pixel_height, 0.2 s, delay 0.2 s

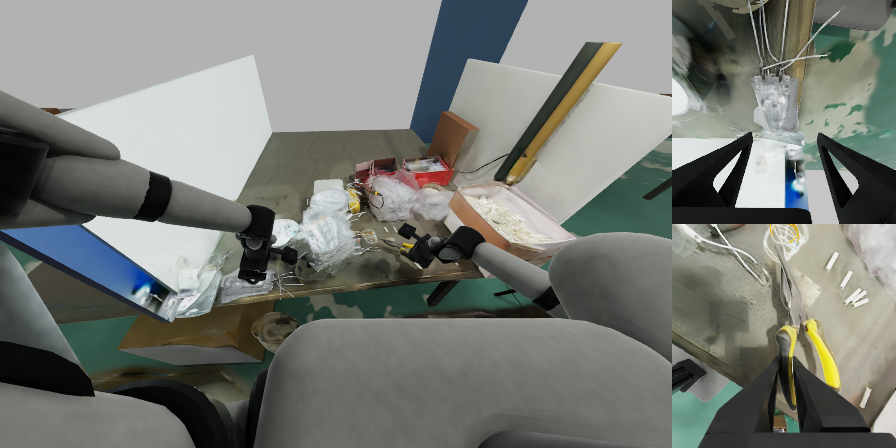R 269 574 395, -20 90 40, 69 -16 71, 18. L -248 499 296, -34 94 -4, 10 0 -99, 79. Base. Camera 629, -1 72 70, 100 1 0

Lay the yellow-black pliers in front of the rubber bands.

R404257060501468500482 L256270130500500500502
